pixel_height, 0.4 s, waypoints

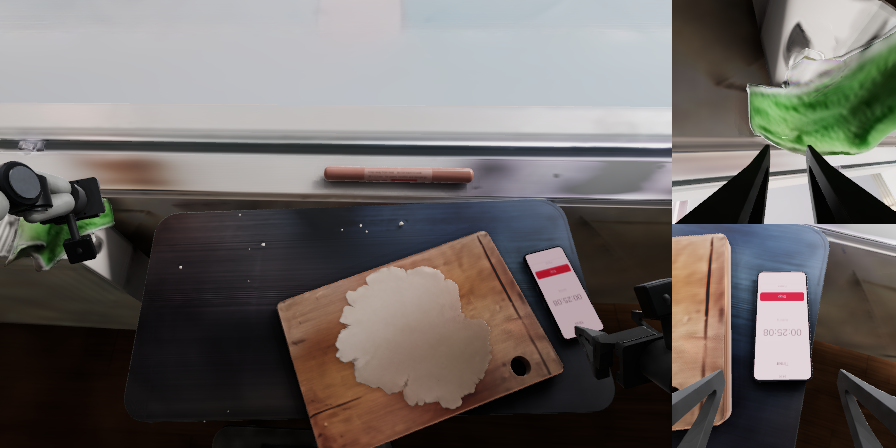R 378 669 156, -16 74 65, 97 0 24, 89. L -522 717 406, -32 88 34, -92 -20 -34, 28. Camera 750, -4 89 45, 100 5 0

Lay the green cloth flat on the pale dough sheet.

R621331099498500499501 L083208033500500500499
